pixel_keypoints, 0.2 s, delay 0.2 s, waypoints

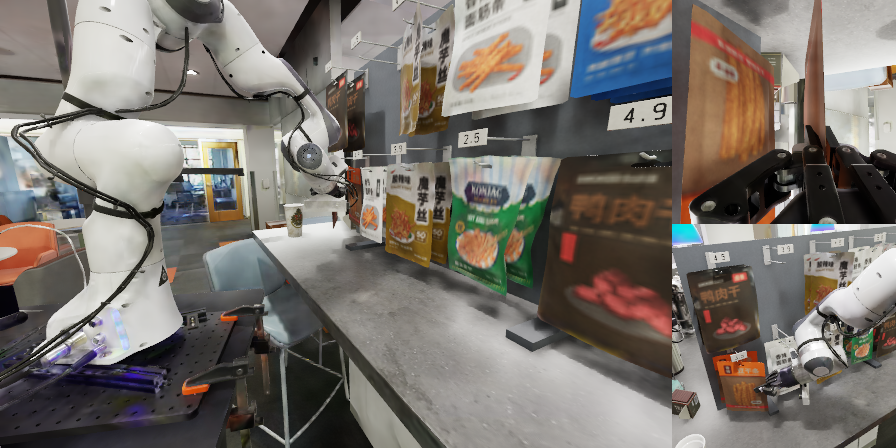R -14 -99 1032, 16 23 96, -99 0 17, 8. Camera 291, -3 -98 -19

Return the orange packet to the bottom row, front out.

R493446505501462505497462504
